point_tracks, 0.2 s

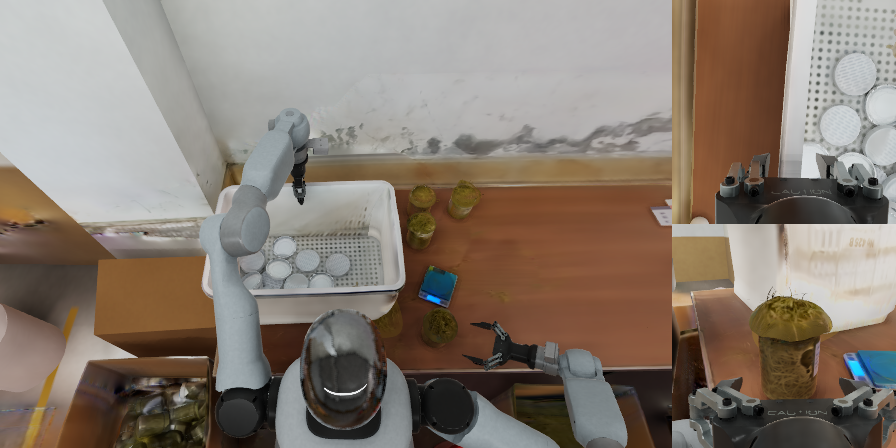R 393 347 1178, -86 -12 50, 39 -79 47, 101. L -112 -88 1258, 0 54 84, 9 84 -54, 50. Camera 1273, -2 -52 -85
0: (509.4, 350.4, 1.118)
1: (461.7, 358.2, 1.149)
2: (470.9, 320.9, 1.207)
10: (297.9, 172.3, 1.157)
11: (301.5, 205.5, 1.239)
12: (300.6, 188.2, 1.277)

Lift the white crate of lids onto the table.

0: (509.4, 350.4, 1.118)
1: (461.7, 358.2, 1.149)
2: (470.9, 321.0, 1.207)
10: (297.2, 172.6, 1.158)
11: (300.7, 205.9, 1.239)
12: (299.8, 188.5, 1.278)
